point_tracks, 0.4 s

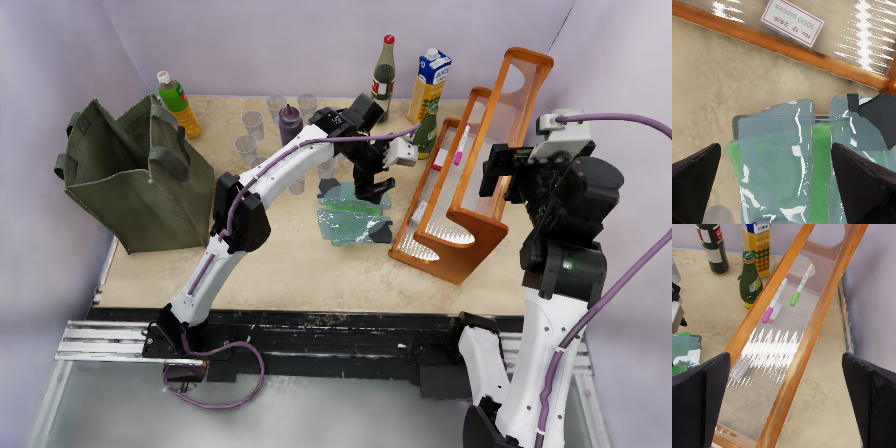R 311 -105 643, 5 -75 66, 100 -2 -9, 90. L 106 -99 918, 65 41 64, -9 88 -47, 90. Camera 890, 0 -46 -89
0: (537.1, 213.8, 0.564)
1: (482.8, 164.3, 0.648)
2: (549.1, 162.1, 0.638)
10: (348.5, 158.8, 0.840)
11: (378.1, 203.0, 0.892)
12: (379.7, 166.0, 0.943)

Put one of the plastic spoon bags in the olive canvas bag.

0: (537.1, 213.9, 0.564)
1: (482.8, 164.3, 0.648)
2: (549.1, 162.1, 0.638)
10: (348.3, 158.3, 0.839)
11: (378.3, 202.1, 0.891)
12: (379.6, 164.8, 0.942)
